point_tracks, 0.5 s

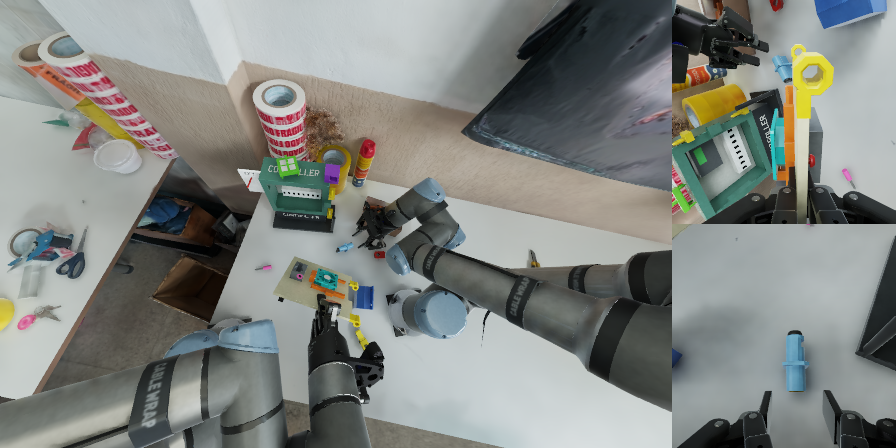R 82 61 738, -57 49 66, -37 -87 33, 46. L -36 184 482, -17 -40 90, -35 88 32, 8. Camera 762, 7 -38 -92
0: (381.7, 224.6, 0.659)
1: (361.9, 248.6, 0.727)
2: (354.7, 232.7, 0.749)
10: (327.8, 347.8, 0.374)
11: (319.4, 304.5, 0.487)
12: (323.1, 295.9, 0.478)

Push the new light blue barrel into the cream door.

0: (375.0, 229.1, 0.680)
1: (356.2, 252.0, 0.748)
2: (349.4, 236.3, 0.769)
10: (327.8, 347.8, 0.374)
11: (319.9, 303.3, 0.485)
12: (322.6, 297.1, 0.479)
